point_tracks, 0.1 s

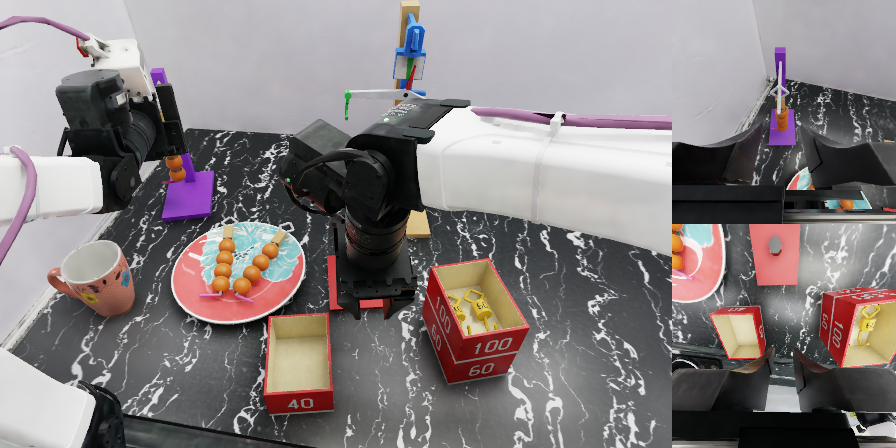R 44 96 519, 3 45 89, 100 -6 -1, 31. L -285 -147 673, -15 -55 82, 99 -13 10, 61. Camera 552, -2 -73 -68
0: (377.6, 267.2, 0.413)
1: (351.3, 304.8, 0.519)
2: (393.2, 302.3, 0.519)
10: (136.1, 163.3, 0.575)
11: (180.2, 127.4, 0.677)
12: (127.0, 132.9, 0.669)

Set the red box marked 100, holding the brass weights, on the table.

0: (474.4, 232.2, 0.396)
1: (423.3, 280.9, 0.501)
2: (465.4, 275.8, 0.504)
10: (136.1, 163.3, 0.575)
11: (180.6, 127.4, 0.678)
12: (126.7, 132.9, 0.670)
